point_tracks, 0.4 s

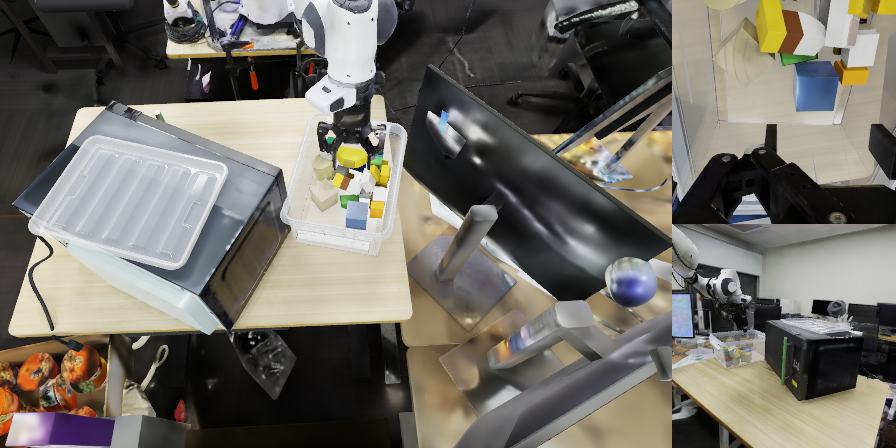R 35 -131 946, 3 69 72, 99 7 -10, 70. Camera 948, -1 -48 -88
0: (351.8, 116.9, 0.859)
1: (331.7, 163.3, 0.950)
2: (372.3, 165.5, 0.941)

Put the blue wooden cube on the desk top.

0: (360.4, 136.3, 0.859)
1: (338.2, 182.4, 0.946)
2: (379.4, 185.8, 0.936)
